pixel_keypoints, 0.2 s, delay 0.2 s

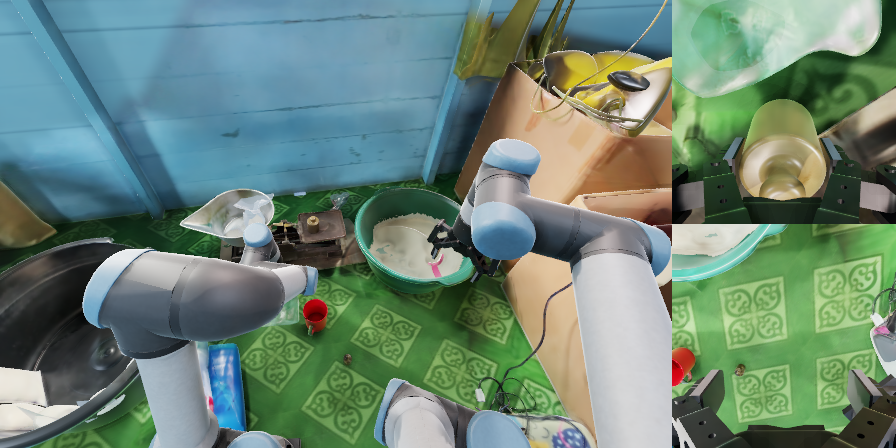R 264 94 680, -4 69 72, 76 49 -43, 85. L -207 182 1095, 5 53 85, -93 -28 23, 49. Camera 1008, 1 -66 -75

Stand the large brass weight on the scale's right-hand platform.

R636509500 L460526448469547451475551455
